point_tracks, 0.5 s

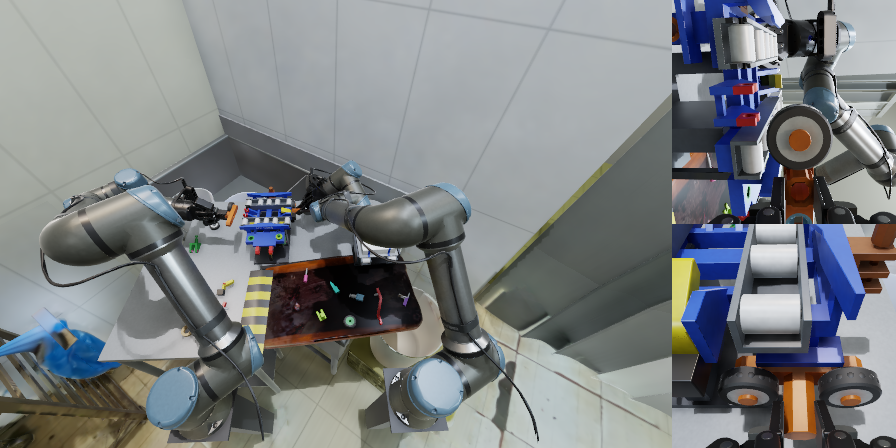R -159 -59 1143, -75 46 48, -7 -77 63, 23. L -411 -33 974, 99 12 4, 10 -62 -78, 22. Camera 951, 2 -63 -77
0: (319.1, 196.2, 1.085)
1: (299.1, 214.1, 1.130)
2: (299.3, 206.7, 1.156)
10: (190.9, 211.1, 0.969)
11: (222.8, 211.2, 0.958)
12: (225.4, 218.5, 0.990)

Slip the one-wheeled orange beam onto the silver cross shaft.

0: (319.1, 196.2, 1.085)
1: (299.2, 212.1, 1.137)
2: (299.2, 208.6, 1.149)
10: (200.1, 213.6, 1.096)
11: (229.0, 211.6, 1.094)
12: (230.4, 214.8, 1.110)
